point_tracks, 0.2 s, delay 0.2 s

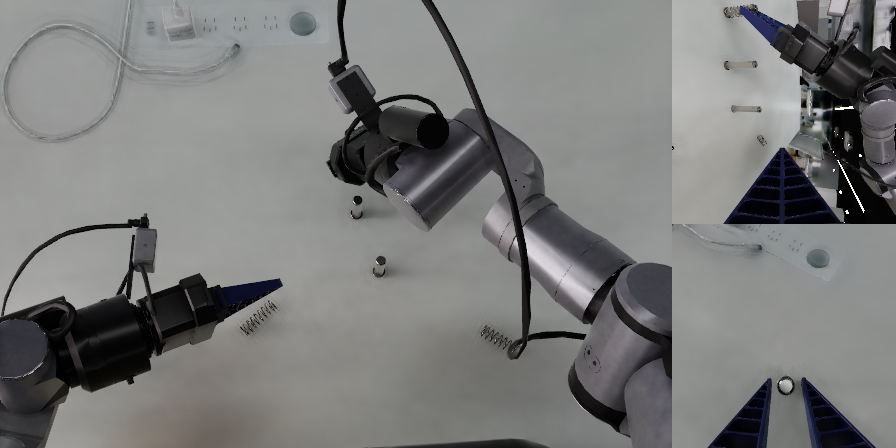R 21 -113 1162, -37 -24 90, 81 -56 18, 32. L -72 68 1017, 88 -35 33, 20 -34 -92, 0. Camera 1125, 0 -29 -96
0: (391.5, 152.8, 1.055)
1: (335.7, 147.6, 1.157)
2: (368.1, 125.7, 1.167)
10: (173.6, 325.0, 0.978)
11: (274.1, 281.3, 1.008)
12: (271.6, 286.3, 1.026)

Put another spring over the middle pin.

0: (400.5, 154.2, 1.027)
1: (342.2, 149.1, 1.130)
2: (375.4, 126.4, 1.139)
10: (173.6, 325.2, 0.978)
11: (274.1, 281.5, 1.008)
12: (271.6, 286.5, 1.026)
